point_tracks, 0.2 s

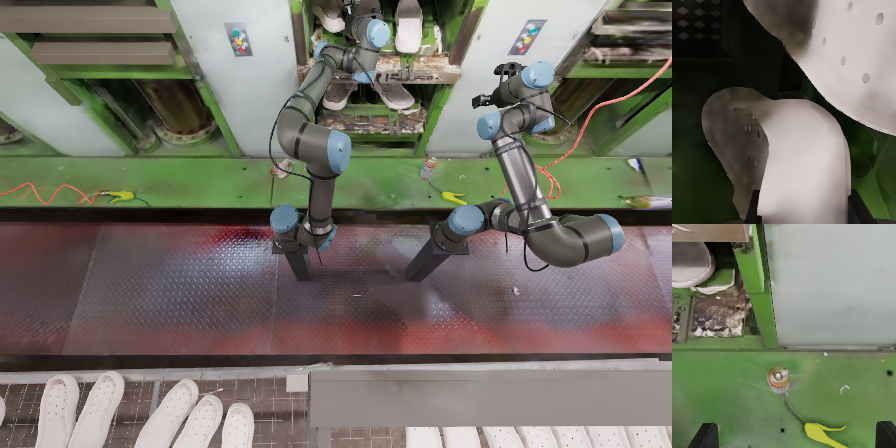R 570 -448 1208, -1 -10 99, 100 -2 1, 87. L 23 -790 1253, -36 -57 74, 18 73 66, 47. Camera 1663, 0 -38 -92
0: (502.9, 96.6, 1.088)
1: (472.0, 106.2, 1.207)
2: (500.0, 105.9, 1.208)
10: (354.2, 26.9, 1.164)
11: (343.3, 33.0, 1.275)
12: (340.4, 13.5, 1.231)

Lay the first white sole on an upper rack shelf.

10: (354.2, 26.7, 1.162)
11: (342.5, 26.9, 1.259)
12: (341.3, 19.1, 1.242)
